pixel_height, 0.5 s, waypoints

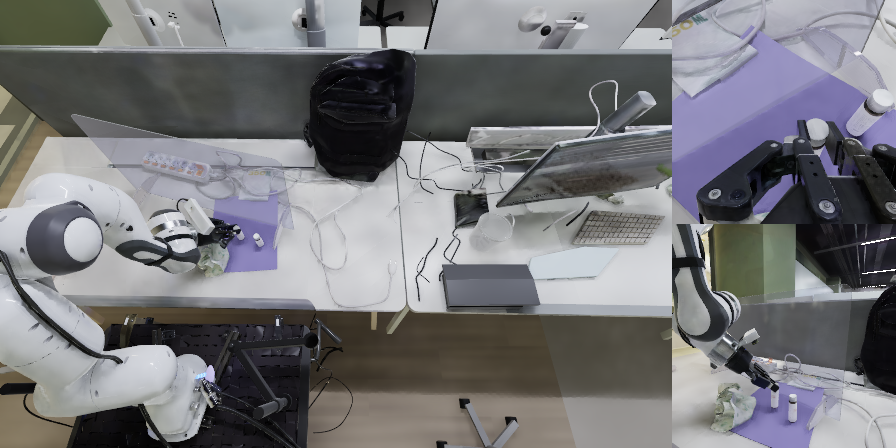R -373 1024 487, 59 65 47, 64 -1 -77, 21. Camera 1106, -1 90 44, 100 1 0

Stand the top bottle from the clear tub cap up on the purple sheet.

R237229070503499500479
